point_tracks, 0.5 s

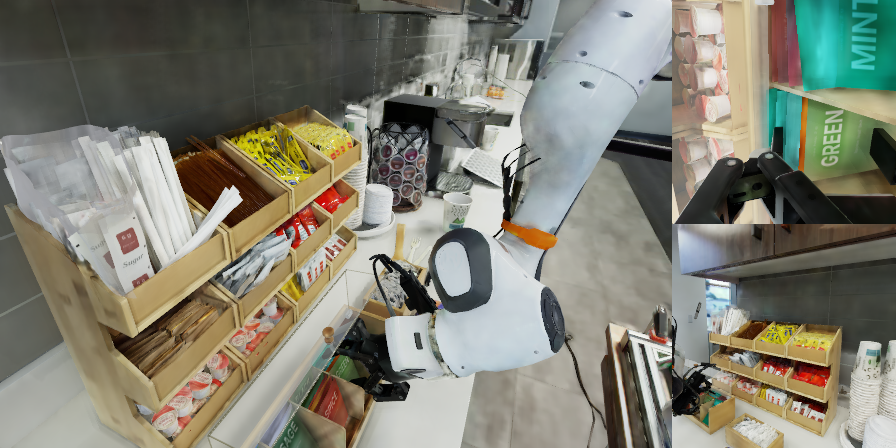R 5 243 618, -69 40 60, 57 82 11, 66. Camera 571, 3 -88 -48
0: (395.7, 355.8, 0.545)
1: (324.6, 348.9, 0.613)
2: (353.8, 388.9, 0.622)

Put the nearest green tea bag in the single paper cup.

0: (404.7, 364.8, 0.547)
1: (332.8, 356.8, 0.615)
2: (361.6, 396.4, 0.624)
